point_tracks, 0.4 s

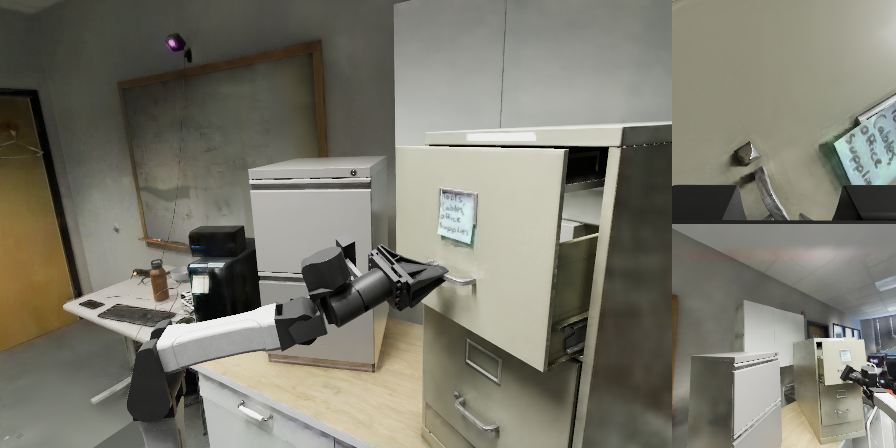R 179 90 649, 85 -40 34, -6 -72 -69, 18. Camera 779, -5 -97 -23
0: (383.6, 309.8, 0.608)
1: (438.9, 283.3, 0.662)
2: (441.7, 269.6, 0.636)

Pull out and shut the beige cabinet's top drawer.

0: (341.5, 319.5, 0.577)
1: (402.9, 287.0, 0.626)
2: (404.3, 280.1, 0.611)
